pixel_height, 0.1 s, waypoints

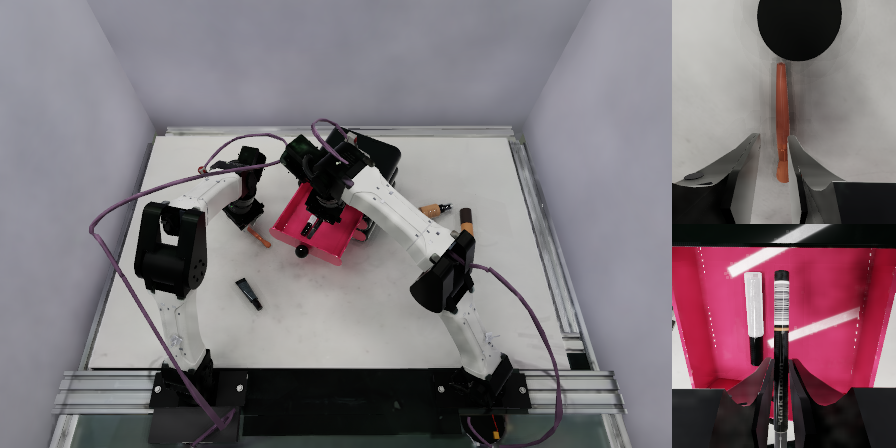R -28 762 482, 3 90 44, 88 19 -44, 10. L -239 917 551, -30 92 24, 67 3 74, 23. Camera 965, 0 86 51, 100 0 0

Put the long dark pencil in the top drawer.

R326213204503500499490 L246223051500500499499
